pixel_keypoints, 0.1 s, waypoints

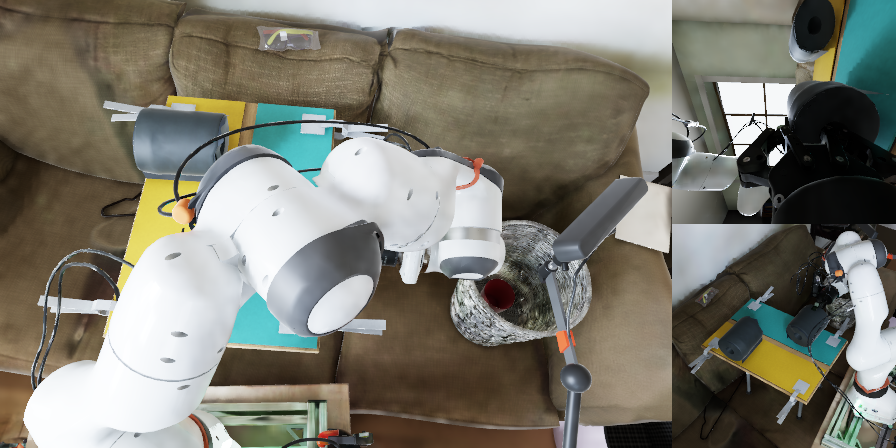R -56 24 834, -100 -9 0, -4 42 91, 46. Camera 1413, 6 -43 -90

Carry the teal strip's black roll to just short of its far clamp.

R535526490468513508468522465
